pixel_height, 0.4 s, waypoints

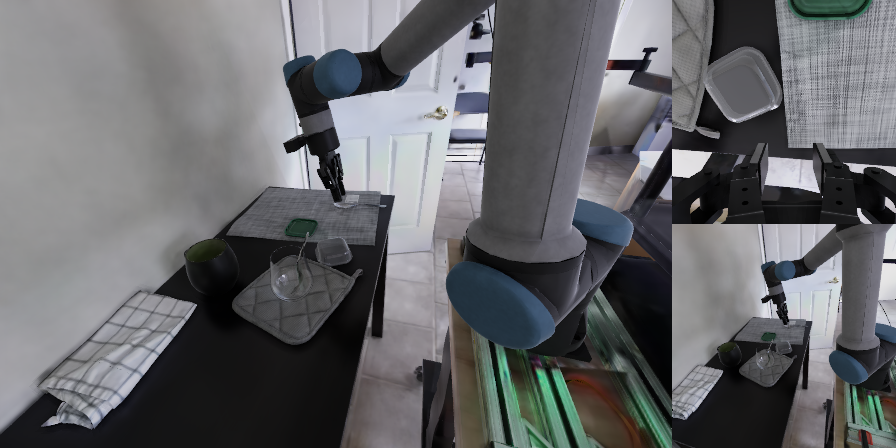R -11 316 644, 24 96 -13, 23 8 97, 34. Camera 467, -3 54 84, 100 6 0

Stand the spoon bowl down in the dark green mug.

R365183111514488557501
